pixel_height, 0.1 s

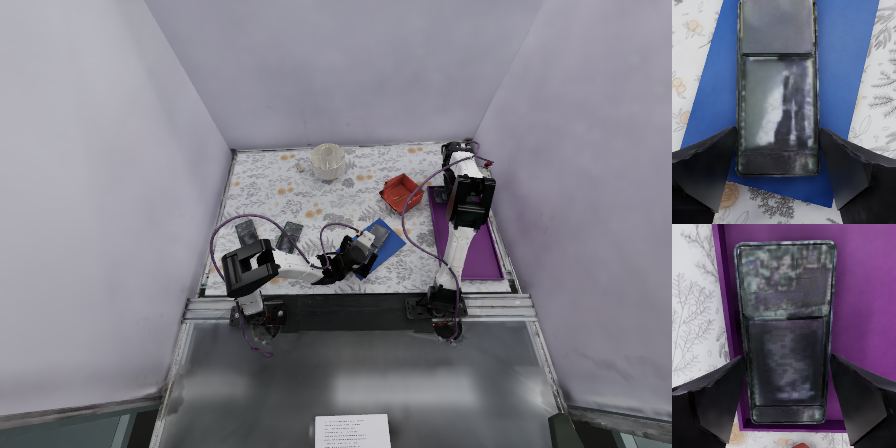R 425 915 632, 53 85 1, -3 3 -100, 76. L 34 926 370, 48 60 64, 79 1 -61, 76. Camera 952, -5 87 48, 100 6 0

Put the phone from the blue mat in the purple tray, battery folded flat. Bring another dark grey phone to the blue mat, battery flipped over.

R453198017495499501482 L360258019498499501481
